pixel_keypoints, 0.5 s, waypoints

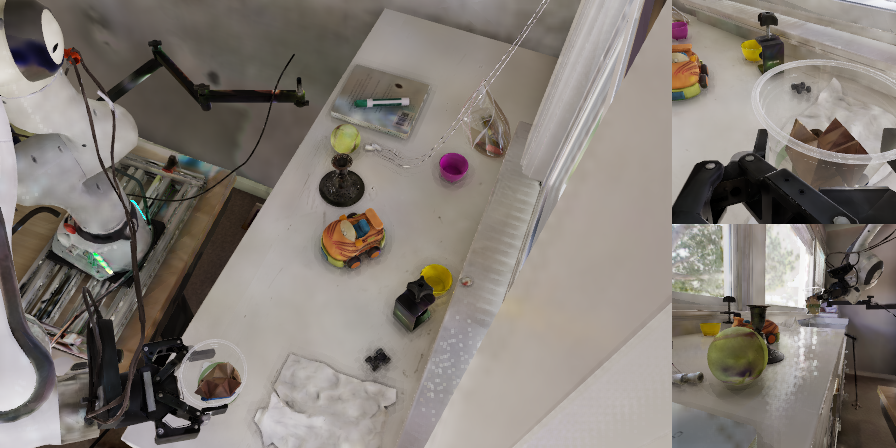R -171 230 890, 89 -7 45, 32 80 -50, 82. Camera 1009, 0 -53 -85

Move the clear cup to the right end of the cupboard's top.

R292815524374754514377858509
